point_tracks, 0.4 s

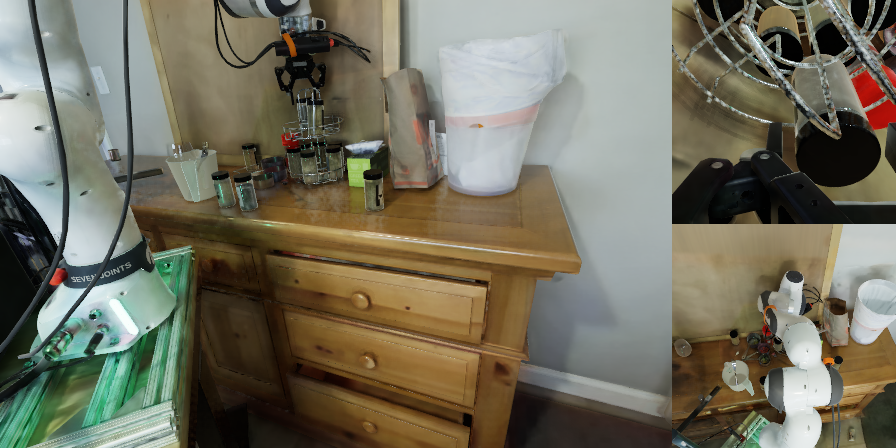R -94 -361 991, 4 77 64, -99 13 -9, 60. Camera 325, -10 -89 -44
0: (299.2, 55.9, 0.914)
1: (317.5, 99.1, 0.994)
2: (290.2, 101.8, 0.987)

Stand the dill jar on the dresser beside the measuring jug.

0: (299.6, 58.5, 0.918)
1: (313.3, 101.4, 0.998)
2: (296.3, 103.4, 0.994)
